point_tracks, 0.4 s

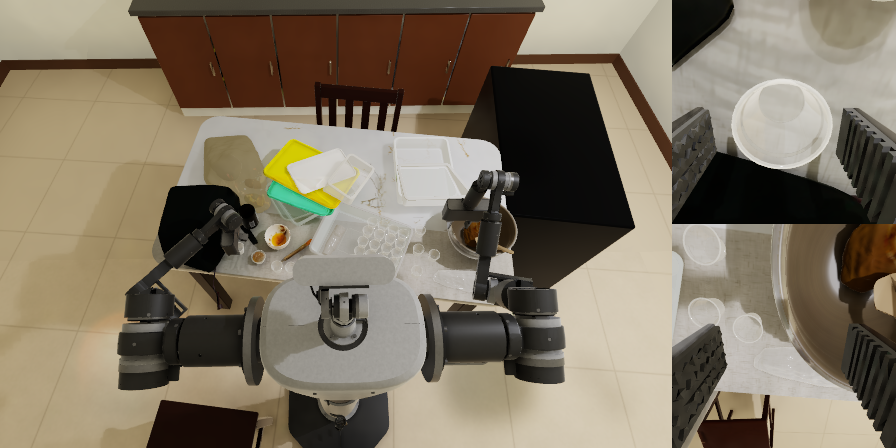R 439 2 1374, 1 47 88, 100 1 -2, 57. L -389 85 1499, 0 50 87, 5 87 -50, 58. Camera 1399, 0 -49 -87
0: (467.7, 207.6, 1.268)
1: (447.1, 224.5, 1.375)
2: (468.5, 224.7, 1.373)
10: (229.7, 230.8, 1.395)
11: (236.3, 254.5, 1.480)
12: (237.8, 236.8, 1.518)

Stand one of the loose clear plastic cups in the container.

0: (467.7, 207.7, 1.268)
1: (447.3, 224.5, 1.375)
2: (468.3, 224.7, 1.373)
10: (229.9, 231.6, 1.399)
11: (236.5, 255.1, 1.484)
12: (238.1, 237.5, 1.523)
